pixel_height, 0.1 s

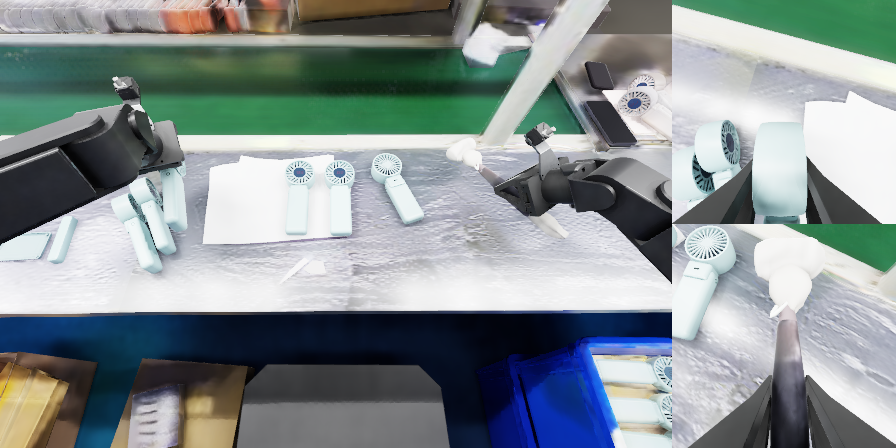R 330 463 348, -35 76 54, 84 -1 55, 26. L -312 421 382, -14 85 51, 96 -1 28, 31. Base. Camera 549, 0 87 50, 100 0 0

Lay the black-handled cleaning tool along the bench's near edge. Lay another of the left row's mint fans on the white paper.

R505187087500499500474 L169157129501502499469
